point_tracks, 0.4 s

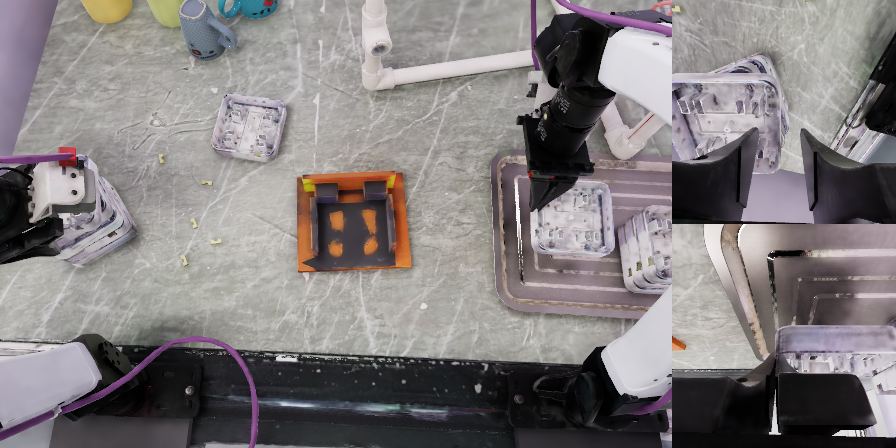R 283 -35 686, 1 48 88, 100 7 -5, 2. L -365 10 623, 38 22 90, 25 91 -32, 46. Camera 706, -2 -34 -94
0: (570.3, 147.0, 0.581)
1: (527.3, 199.0, 0.687)
2: (543.4, 200.0, 0.686)
10: (-49.6, 209.3, 0.515)
11: (54.0, 255.8, 0.612)
12: (51.1, 209.0, 0.633)

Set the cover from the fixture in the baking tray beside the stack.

0: (568.1, 162.1, 0.591)
1: (528.2, 217.5, 0.691)
2: (542.4, 218.4, 0.690)
10: (-49.8, 209.2, 0.515)
11: (54.1, 255.9, 0.612)
12: (51.1, 208.7, 0.633)
